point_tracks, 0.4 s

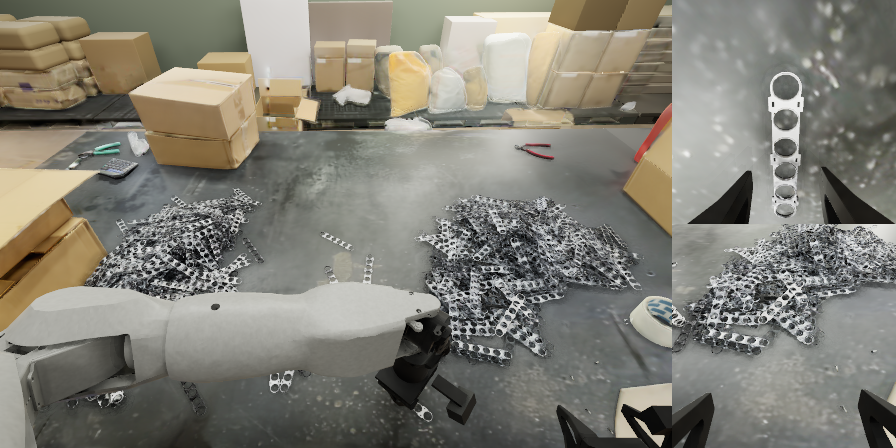R 371 272 473, 2 -31 95, 100 -1 -2, 89. L 121 297 595, 1 76 65, -66 49 -57, 41. Base. Camera 637, -1 -77 -64
0: (676.4, 510.0, 0.359)
1: (557.3, 414.7, 0.475)
2: (635.2, 415.0, 0.472)
10: (412.8, 356.1, 0.517)
11: (393.9, 403.5, 0.578)
12: (412.6, 377.0, 0.612)
base: (0.000, 0.000, 0.000)

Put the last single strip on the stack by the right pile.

0: (676.6, 509.9, 0.359)
1: (557.4, 414.7, 0.475)
2: (635.1, 414.9, 0.472)
10: (412.5, 358.2, 0.522)
11: (394.0, 405.2, 0.582)
12: (412.6, 378.3, 0.617)
